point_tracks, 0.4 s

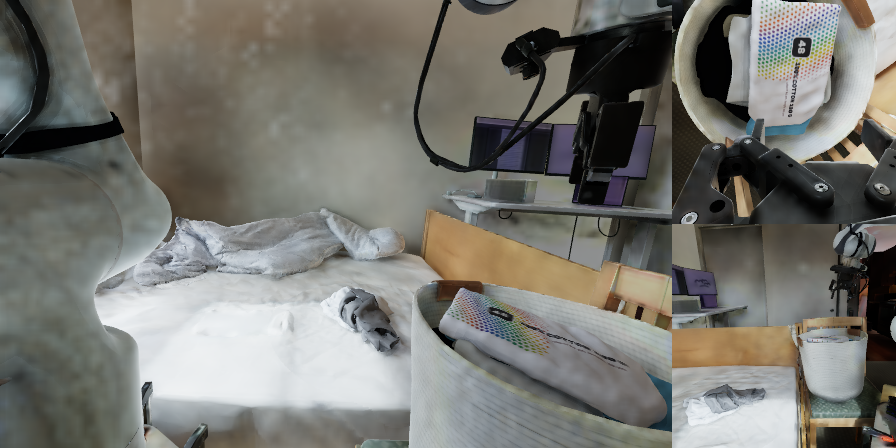R 304 -37 339, 8 92 38, 55 -36 76, 89. Camera 552, 5 -98 -17
0: (611.5, 85.8, 0.293)
1: (589.1, 207.6, 0.298)
2: (577.2, 183.2, 0.380)

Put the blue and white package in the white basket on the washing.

done
